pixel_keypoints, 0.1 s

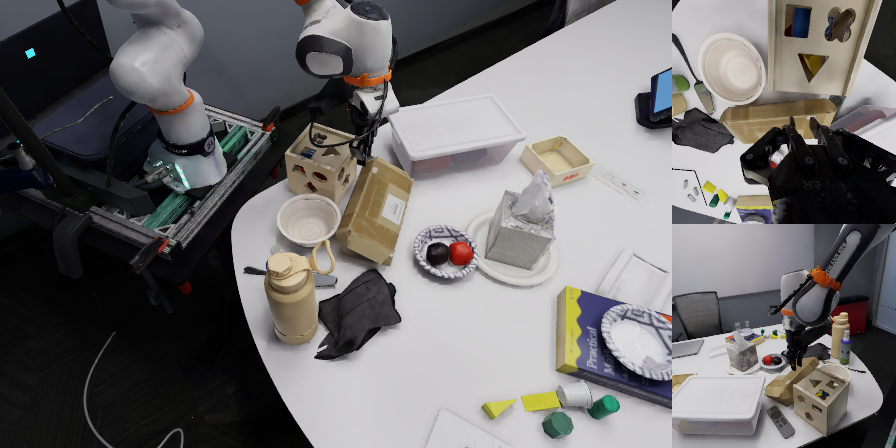R 67 -162 987, 2 62 78, 40 -72 56, 32. Camera 834, 0 -62 -79

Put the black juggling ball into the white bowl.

R547360473538440464548404487
